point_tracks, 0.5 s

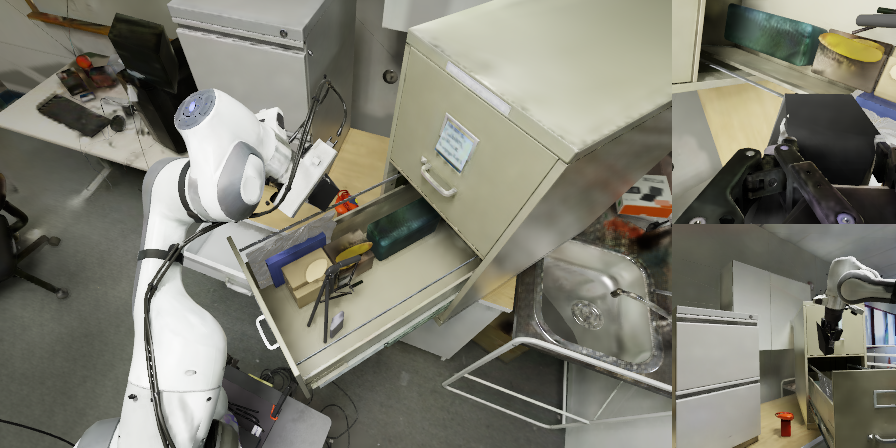R -45 -74 758, 41 23 88, -60 80 7, 53. Camera 1113, 0 -56 -83
0: (285.8, 170.0, 0.652)
1: (325.3, 176.6, 0.755)
2: (305.4, 203.4, 0.761)

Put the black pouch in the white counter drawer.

0: (234.3, 163.3, 0.880)
1: (274.8, 180.8, 0.953)
2: (268.9, 191.8, 0.949)
